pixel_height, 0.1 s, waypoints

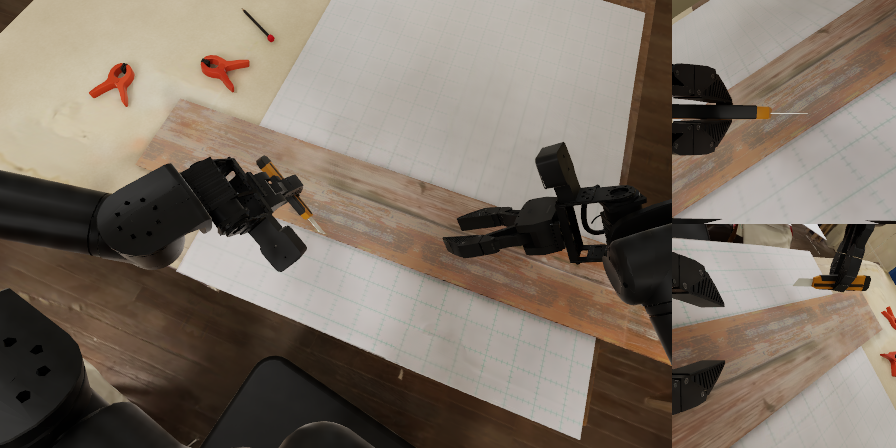R 213 677 264, -68 71 18, 57 36 73, 60. L -86 673 346, 27 80 54, -76 52 -39, 19. Camera 792, 0 92 39, 100 0 0

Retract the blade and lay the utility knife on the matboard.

R421231131490500515501 L330202127513523494481
